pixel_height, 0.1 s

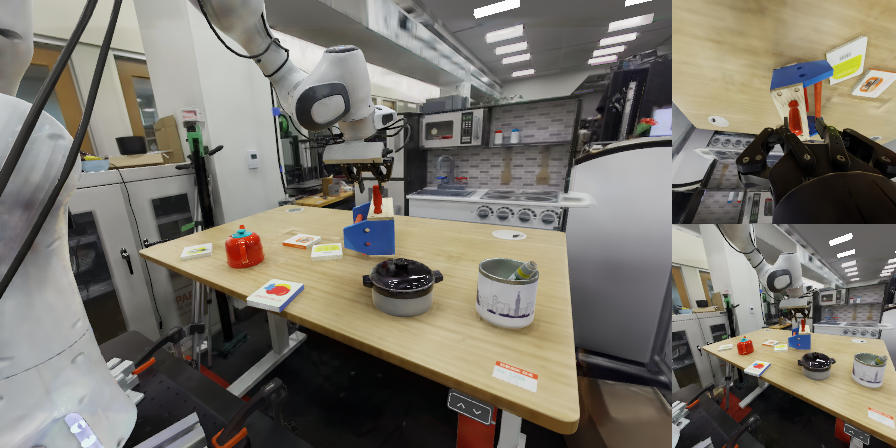R 87 140 778, 18 89 42, -91 -1 41, 52. Camera 331, -2 28 96, 100 8 0

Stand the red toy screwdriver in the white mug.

R376192182500501498499
